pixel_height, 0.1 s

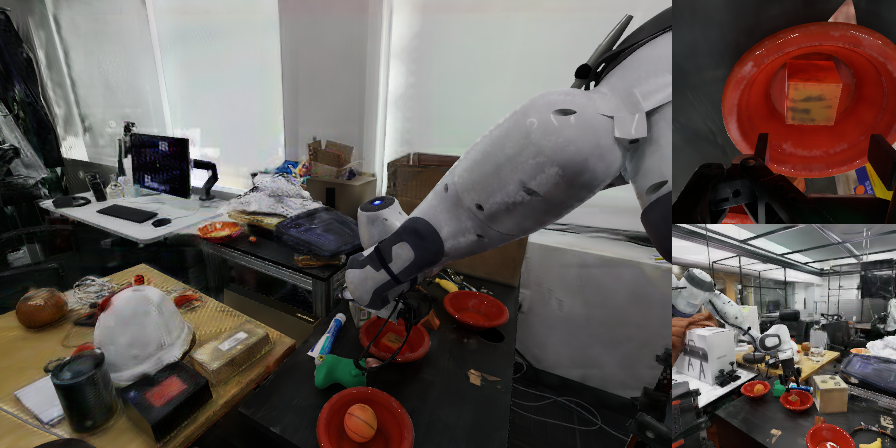R 146 502 659, 19 96 21, -76 1 65, 75. Camera 604, 0 35 94, 100 -1 0

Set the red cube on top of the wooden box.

R392333067500503501501
